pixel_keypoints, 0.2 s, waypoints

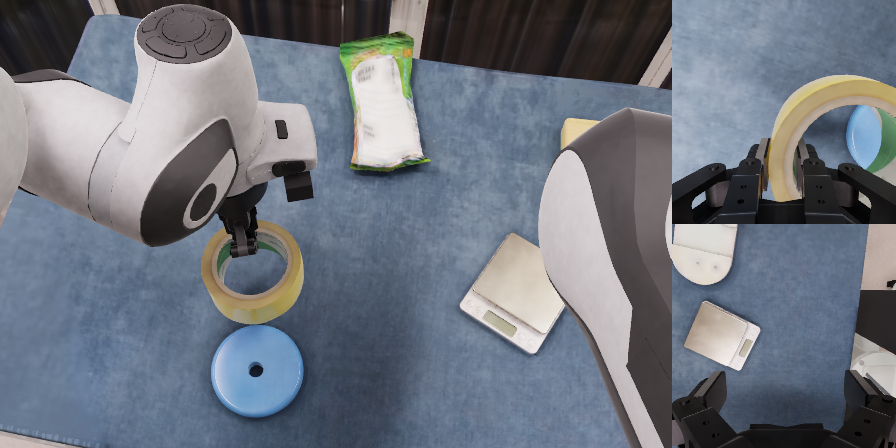R 239 60 590, 1 49 87, -14 86 -49, 85. L -102 9 824, 3 46 89, 18 87 -46, 18. Camera 840, 0 -47 -88

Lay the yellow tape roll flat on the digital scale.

L436426503446521506443498497
